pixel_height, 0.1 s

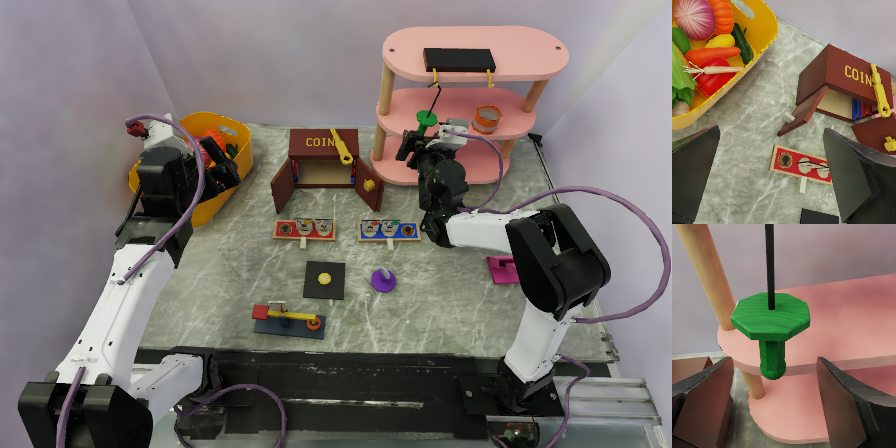R 199 611 645, 2 -20 98, 99 13 1, 68. L -243 582 506, -3 33 94, 92 -37 16, 85. Camera 846, 1 83 55, 100 -1 0

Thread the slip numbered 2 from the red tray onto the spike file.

R422128250504503503499 L212172264500500500500
